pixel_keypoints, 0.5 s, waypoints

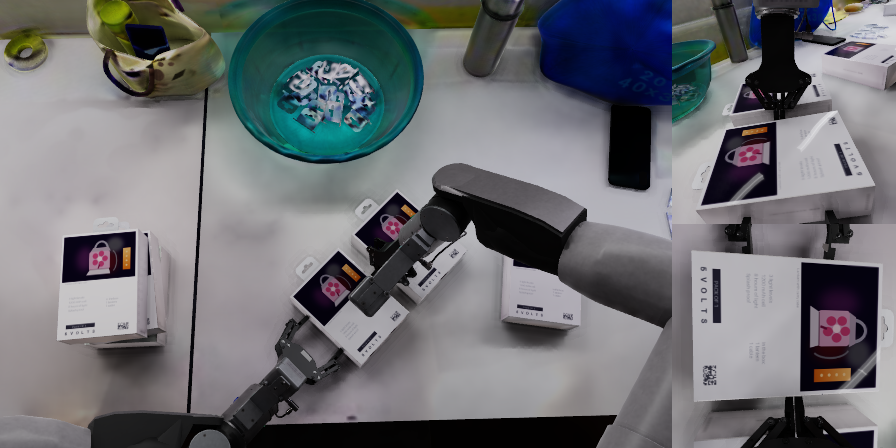R 72 84 1006, -32 40 86, -71 -70 6, 0. L -27 192 990, 58 -52 62, 71 69 -9, 70. Camera 1021, 0 -32 -95

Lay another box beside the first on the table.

R577518474550568475542555475 L439744501504697500466640499
